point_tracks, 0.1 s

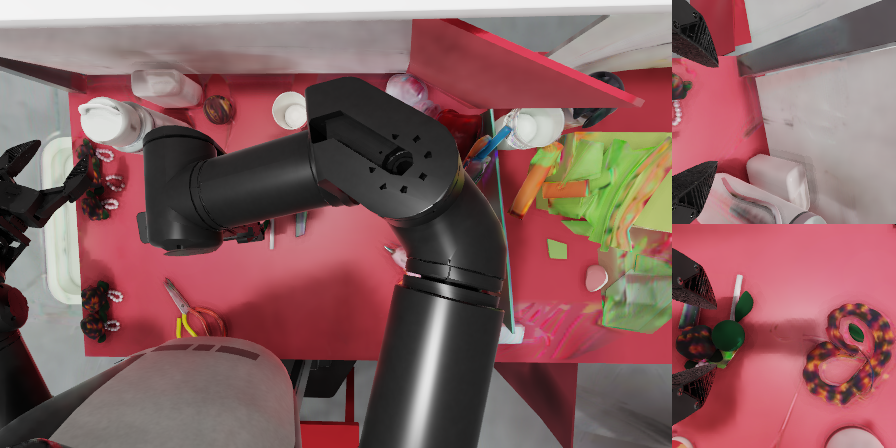R -154 -29 769, 3 -9 100, -14 -99 -9, 57. L -504 -148 736, 24 -83 50, 96 26 -2, 92. Camera 848, -4 10 -99
0: (240.5, 213.0, 0.649)
1: (260.6, 228.5, 0.772)
2: (254.3, 189.5, 0.765)
10: (26.4, 196.4, 0.676)
11: (95.4, 152.9, 0.734)
12: (38.3, 137.3, 0.737)

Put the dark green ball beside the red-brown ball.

0: (243.9, 212.7, 0.649)
1: (264.9, 227.9, 0.772)
2: (257.1, 188.8, 0.765)
